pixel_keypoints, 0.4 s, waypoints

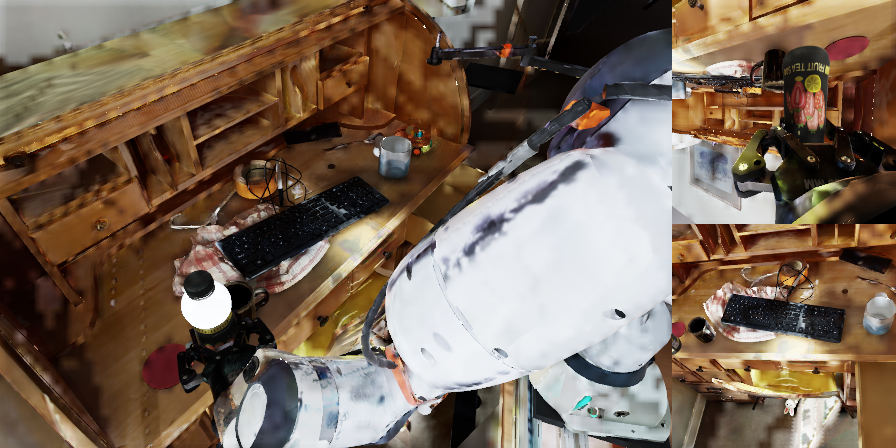R -196 165 670, -47 -39 79, -87 35 -35, 67. Camera 750, 0 -71 -70

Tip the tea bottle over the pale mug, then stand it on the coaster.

R357717531352637512324658531
